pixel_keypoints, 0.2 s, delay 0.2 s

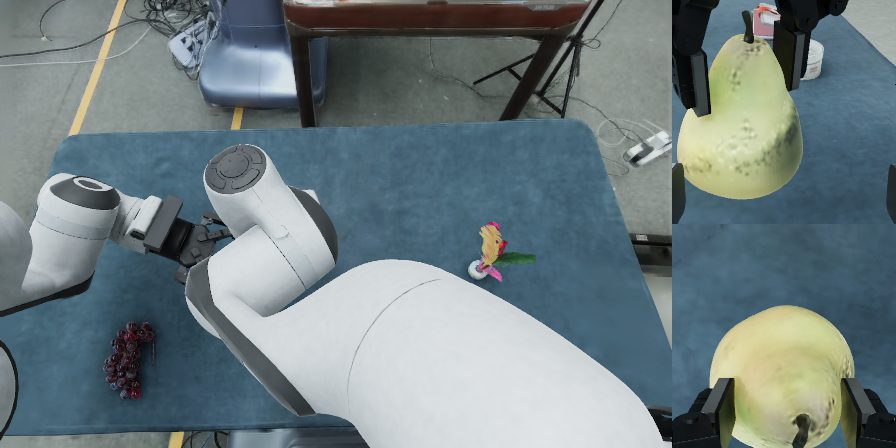R -103 66 719, 2 39 92, 27 88 -38, 46. L -181 74 729, 89 39 25, -26 87 -42, 85. Camera 851, -1 -40 -91

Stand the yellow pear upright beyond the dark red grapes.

R436526470444548467449578479 L342519498396593497415512497
